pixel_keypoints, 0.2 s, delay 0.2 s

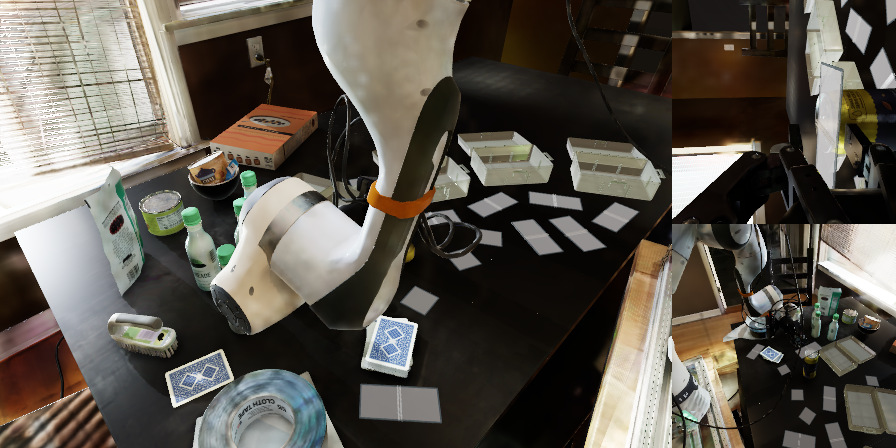R 93 -40 696, 61 -40 69, -3 85 52, 37. Camera 546, -3 -80 -60

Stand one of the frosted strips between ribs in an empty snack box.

R517508503558458522556474494
